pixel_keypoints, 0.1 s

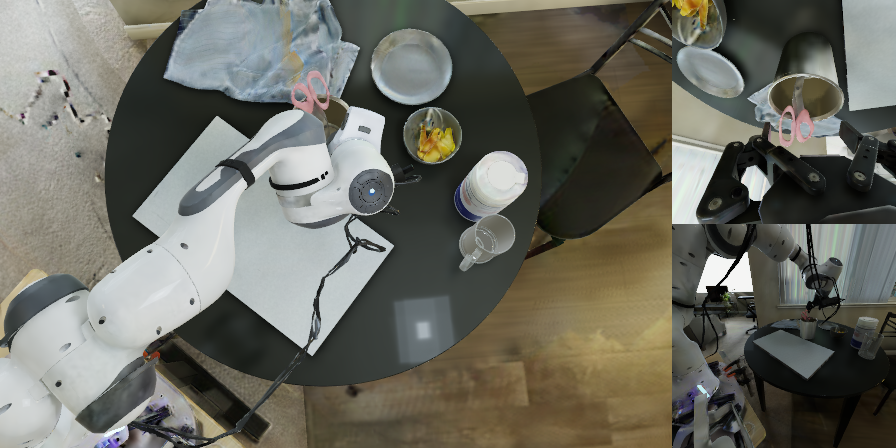R -3 -184 1145, -16 -40 90, -88 47 6, 87. Camera 1327, 0 -19 -98

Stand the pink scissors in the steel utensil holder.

R507390500520341498471384499
